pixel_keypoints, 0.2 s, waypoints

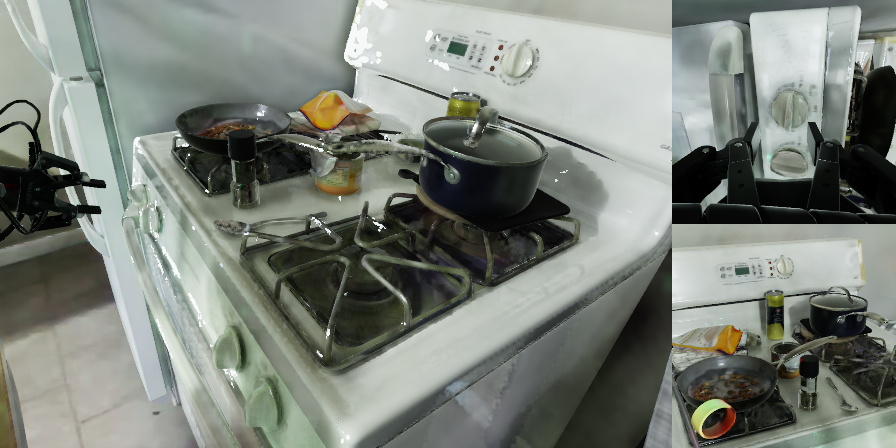R -430 -49 758, 74 4 67, 36 -87 -34, 49. Camera 342, 5 -84 -53

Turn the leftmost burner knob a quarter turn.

R180448496260483495266435498
